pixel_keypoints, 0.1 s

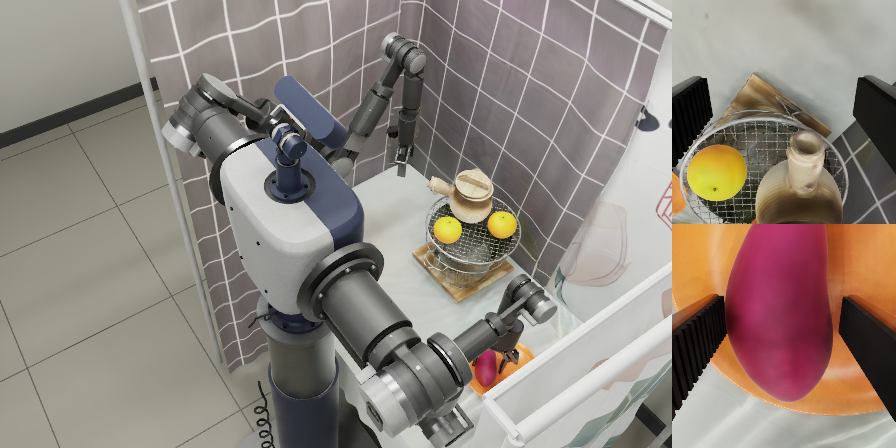R 386 362 1722, -4 68 73, 95 25 -17, 60. L 185 -157 1802, 1 64 76, 31 -73 61, 72. Camera 1582, 0 -65 -76

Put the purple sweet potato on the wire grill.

R660672500637705500664716500 L572362500573394501564432499
